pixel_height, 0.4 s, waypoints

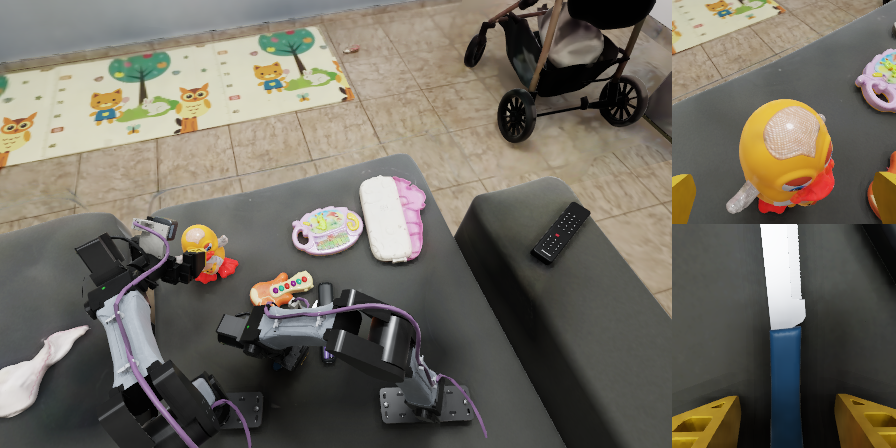R -102 921 239, 13 98 18, 85 -2 -53, 47. L -336 732 409, 27 53 80, 95 -2 -31, 92. Camera 935, 1 84 54, 100 -1 0

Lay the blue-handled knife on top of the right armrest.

R289348013500500500499 L180247203500500500501
